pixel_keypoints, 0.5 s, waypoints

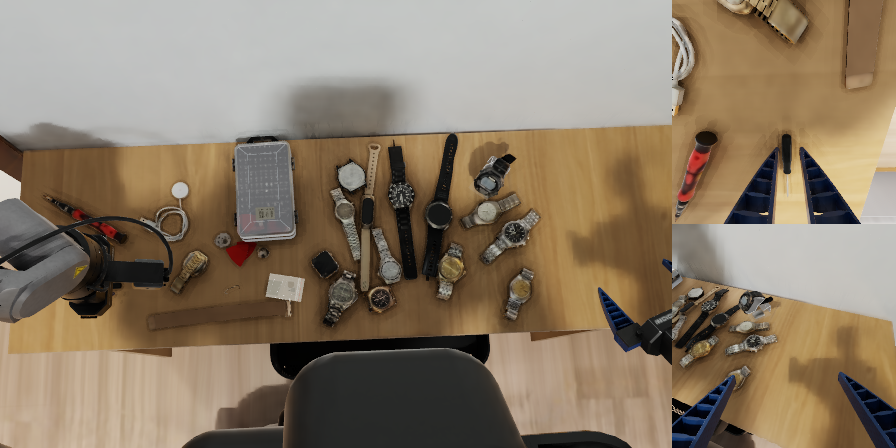R 426 82 895, -32 -59 74, 92 -38 10, 101. L -369 100 1028, -1 24 97, 5 97 -24, 19. Camera 1050, 0 -24 -97

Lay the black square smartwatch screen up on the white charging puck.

L235565457265615459268554465
